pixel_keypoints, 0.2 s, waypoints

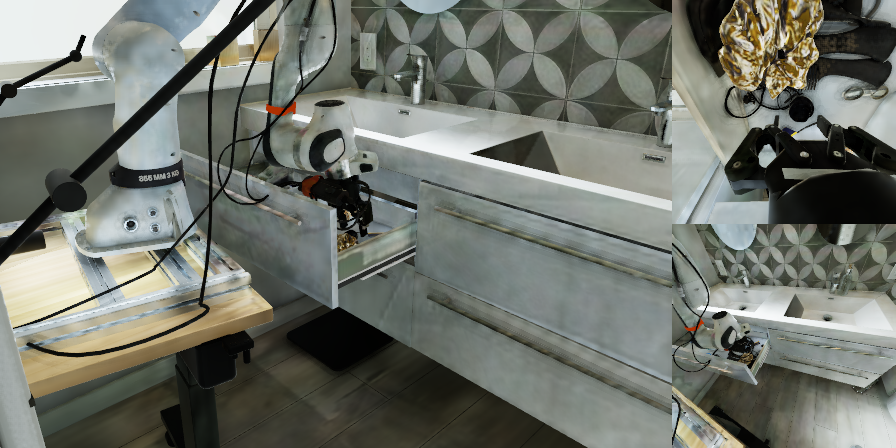R 46 15 1400, 18 84 51, -68 -27 68, 70. Camera 330, -1 -92 -39

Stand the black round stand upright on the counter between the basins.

R510452498531518503501505499
